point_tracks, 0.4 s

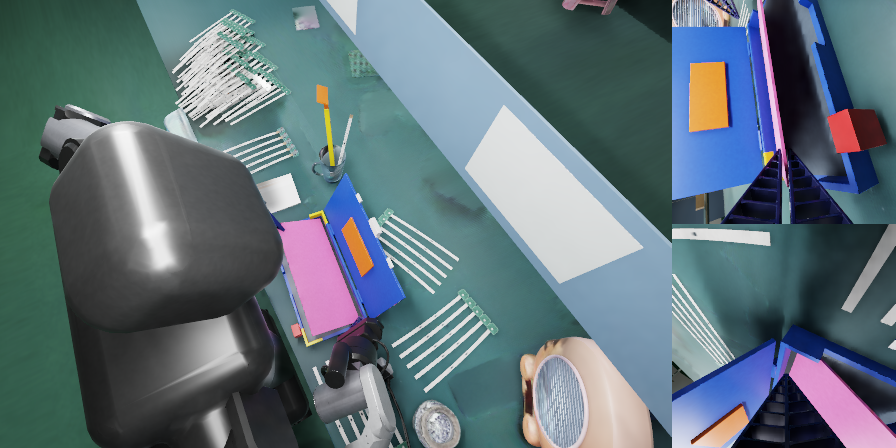R 64 252 877, 18 -14 97, -76 61 23, 0. L -163 18 980, 79 56 27, -53 39 75, 8. Camera 969, 0 -42 -91
0: (354.4, 341.7, 0.760)
1: (363.1, 317.6, 0.874)
2: (357.2, 321.7, 0.879)
10: (245.8, 206.8, 0.948)
11: (278.9, 231.8, 0.991)
12: (282.8, 228.2, 0.970)

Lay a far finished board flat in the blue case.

0: (368.4, 355.1, 0.741)
1: (377.5, 329.4, 0.855)
2: (370.9, 332.7, 0.860)
10: (243.9, 201.5, 0.915)
11: (278.7, 227.1, 0.954)
12: (281.6, 224.4, 0.939)
